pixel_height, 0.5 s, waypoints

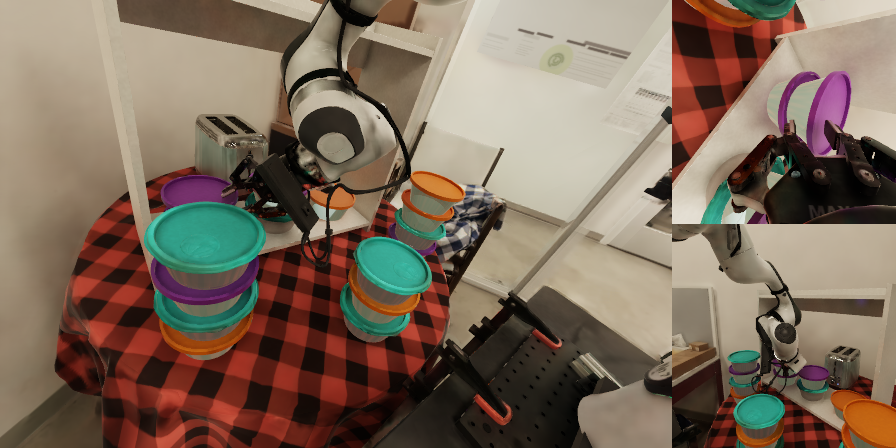R -133 337 502, -74 67 8, -66 -74 8, 44. Camera 494, 13 56 82, 97 -24 0

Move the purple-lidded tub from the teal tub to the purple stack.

R303186202500512500501
